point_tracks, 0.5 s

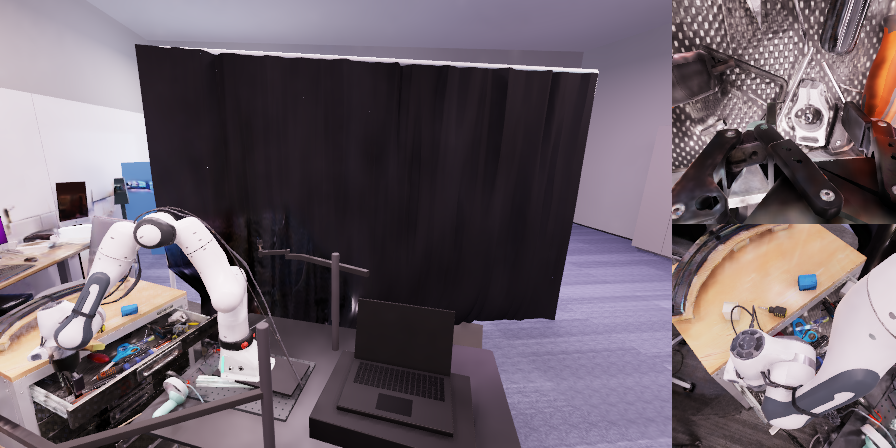R -922 602 1137, 5 98 21, 87 7 -49, 54. Camera 755, 0 -97 -24
0: (67.2, 364.6, 1.111)
1: (69.9, 391.2, 1.155)
2: (79.8, 398.1, 1.119)

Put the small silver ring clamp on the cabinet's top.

0: (65.4, 366.5, 1.113)
1: (69.5, 394.1, 1.151)
2: (76.7, 398.9, 1.126)
